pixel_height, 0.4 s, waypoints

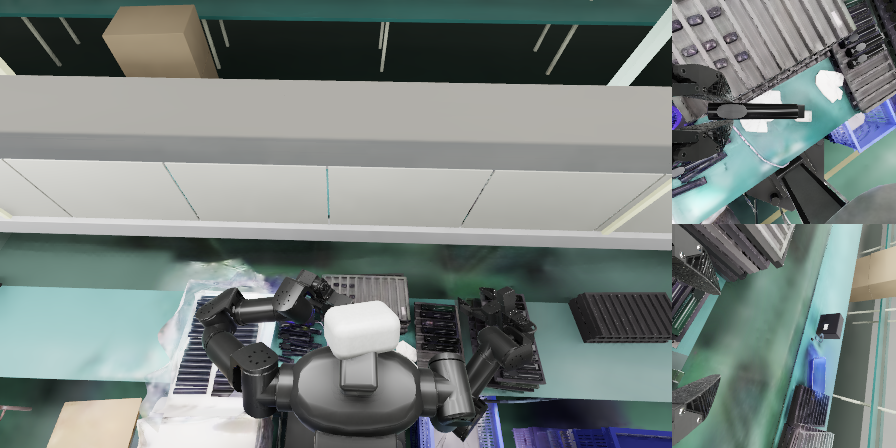R 495 1177 447, -30 59 75, 92 -1 38, 92. L -4 1164 347, 30 94 -17, -55 2 -84, 20. Camera 1417, 0 84 54, 100 0 0

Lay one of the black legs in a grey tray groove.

L350299278503549501487
